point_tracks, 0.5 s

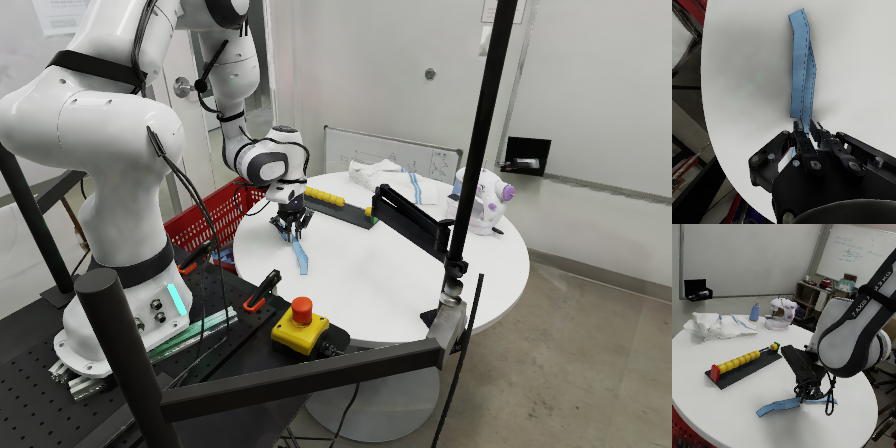R -127 44 1171, 0 84 54, 90 -24 37, 19. Camera 687, 0 -84 -54
0: (291.5, 203.9, 1.106)
1: (287.9, 240.2, 1.163)
2: (300.0, 237.0, 1.178)

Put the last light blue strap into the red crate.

0: (290.9, 194.6, 1.090)
1: (290.2, 231.1, 1.151)
2: (296.6, 229.4, 1.159)
